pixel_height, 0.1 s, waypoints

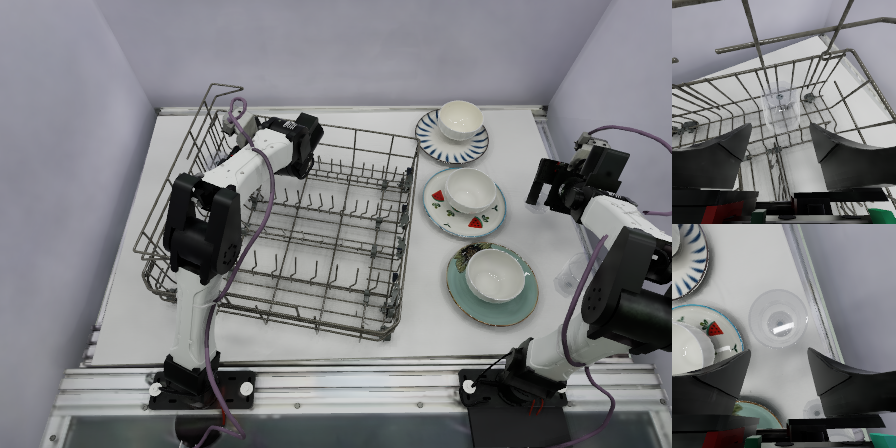R 498 761 508, 22 68 70, 95 0 -30, 88. L -222 711 561, -85 35 39, 41 -2 91, 88. Camera 856, 0 87 50, 100 0 0

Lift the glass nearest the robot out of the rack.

R560190127503500499501 L238166147501500499501
